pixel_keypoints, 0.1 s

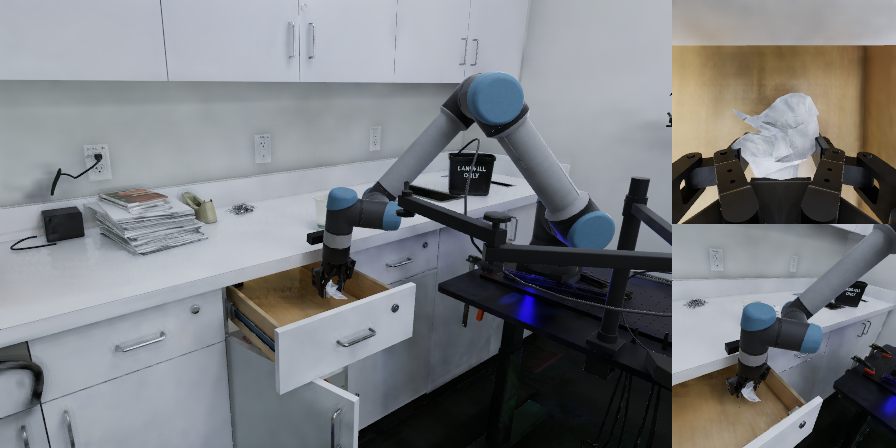R -13 189 1293, -10 90 42, 80 -18 58, 51. Camera 457, 1 -95 -30

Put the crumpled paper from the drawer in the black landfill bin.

R500542499490599508499596490
